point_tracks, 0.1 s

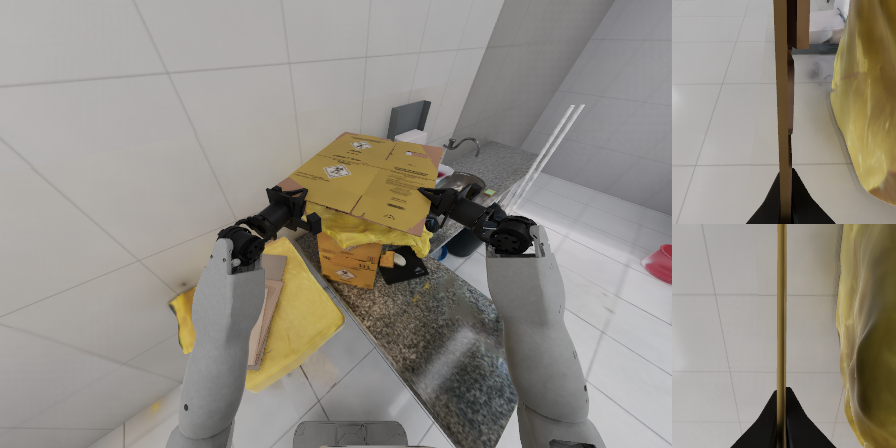R 228 -86 527, -65 -53 55, 0 72 69, 4. L -83 -82 522, 49 -59 64, -1 73 68, 3. Base. Camera 830, 0 -72 -70
0: (468.9, 214.1, 0.461)
1: (424.0, 187.4, 0.519)
2: (421.3, 195.0, 0.535)
10: (272.4, 219.1, 0.445)
11: (304.7, 196.1, 0.530)
12: (303.8, 188.6, 0.514)
base: (0.000, 0.000, 0.000)

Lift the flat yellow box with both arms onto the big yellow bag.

0: (468.9, 213.7, 0.461)
1: (423.8, 187.7, 0.519)
2: (421.5, 194.0, 0.533)
10: (271.8, 218.3, 0.444)
11: (304.4, 195.0, 0.527)
12: (303.6, 188.5, 0.514)
base: (0.004, 0.000, 0.007)
